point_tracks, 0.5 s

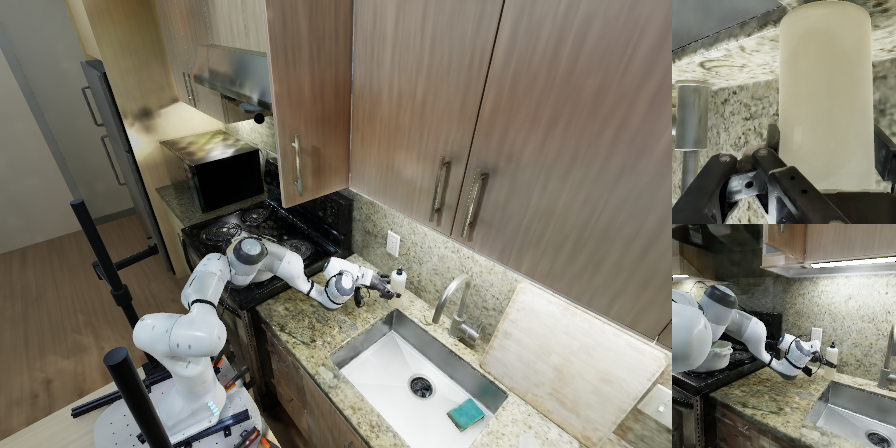R 270 291 1446, 90 36 25, -2 -54 84, 64. Camera 1108, 0 -84 -54
0: (373.9, 281.8, 1.416)
1: (399.5, 297.5, 1.411)
2: (396.1, 283.8, 1.482)

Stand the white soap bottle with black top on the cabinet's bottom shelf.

0: (375.2, 282.2, 1.418)
1: (399.8, 294.3, 1.431)
2: (398.2, 287.7, 1.465)
